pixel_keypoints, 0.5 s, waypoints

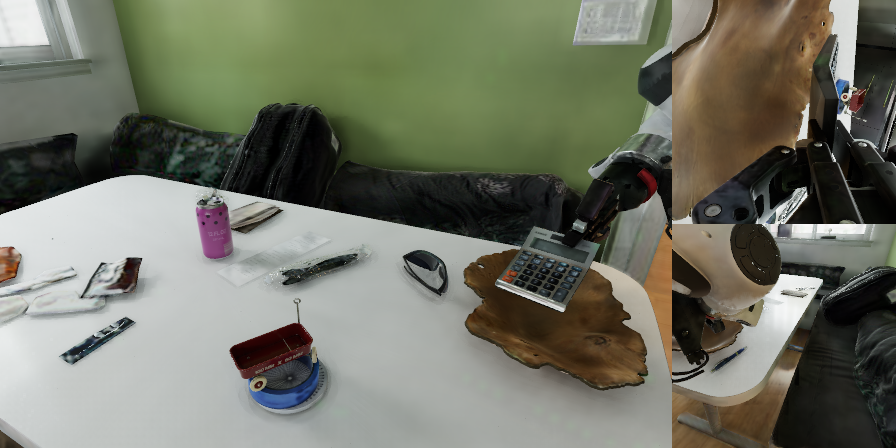R 372 28 634, -72 67 -18, -41 -62 -67, 12. Camera 433, -2 -90 -43

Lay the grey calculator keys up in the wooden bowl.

R782465506739545496740534509
